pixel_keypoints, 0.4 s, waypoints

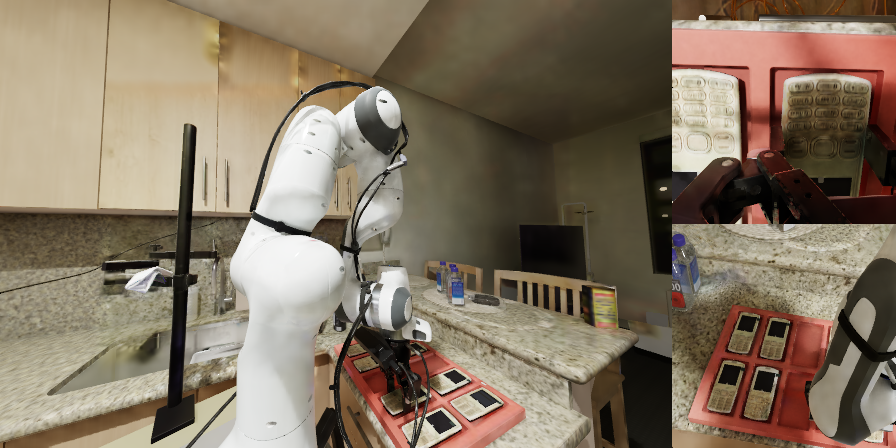R 165 458 496, 3 100 -5, -41 6 91, 55. Camera 467, -1 -100 5

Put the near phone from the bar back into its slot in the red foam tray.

R561689504571773518555747491
